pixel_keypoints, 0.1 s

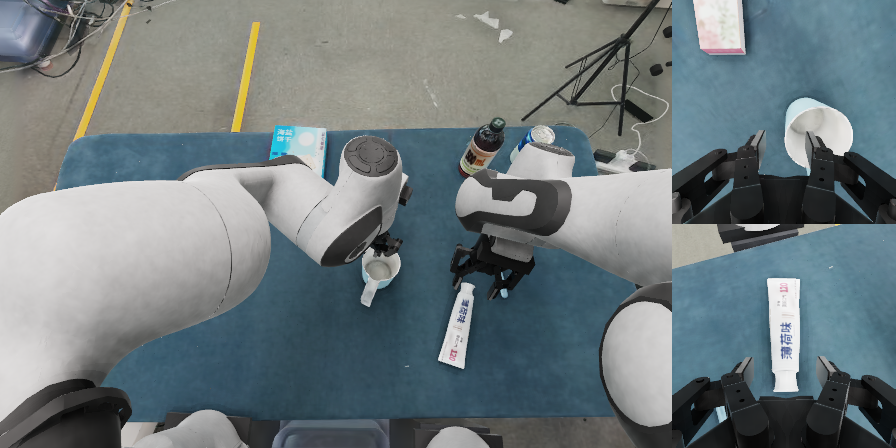R 294 137 800, -16 79 60, -95 -29 13, 63. L 64 44 773, 6 40 92, 86 44 -25, 40. Camera 866, -1 -38 -93

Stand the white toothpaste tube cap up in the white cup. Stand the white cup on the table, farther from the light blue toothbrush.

R659533502657607501616587502 L532496500543541501519523499
